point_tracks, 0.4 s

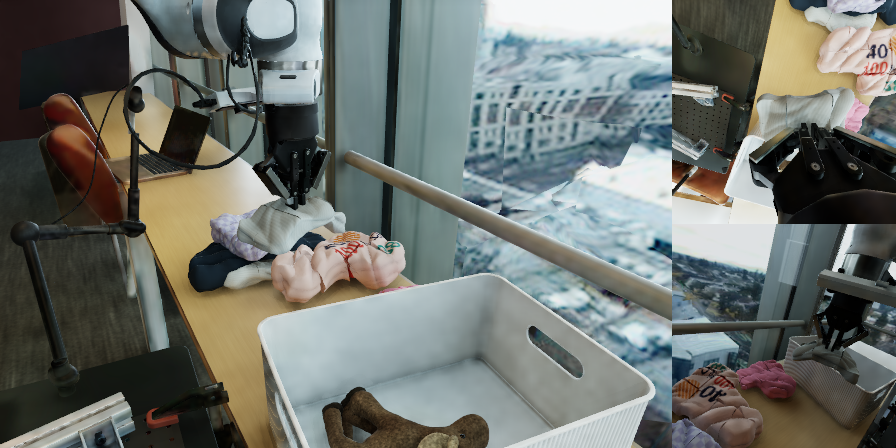R -61 -21 747, 1 92 39, 68 -29 68, 11. Camera 527, 0 -92 -39
0: (292.5, 131.2, 0.700)
1: (288.5, 212.8, 0.737)
2: (303.2, 207.2, 0.757)

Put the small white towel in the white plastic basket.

0: (337.2, 136.9, 0.666)
1: (334.0, 221.7, 0.704)
2: (340.3, 216.9, 0.721)
